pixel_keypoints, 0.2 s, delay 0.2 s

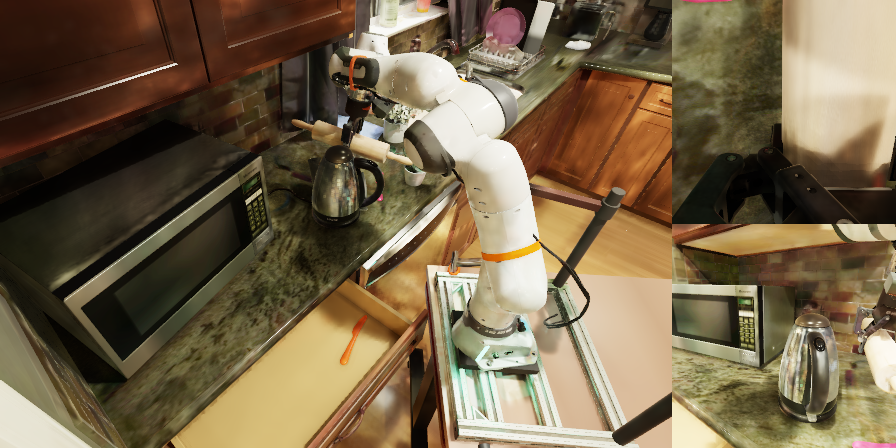R 43 -254 1264, -18 78 59, -37 50 -78, 64. Camera 843, 0 -72 -69

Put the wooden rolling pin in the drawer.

R545310381530363379527371400
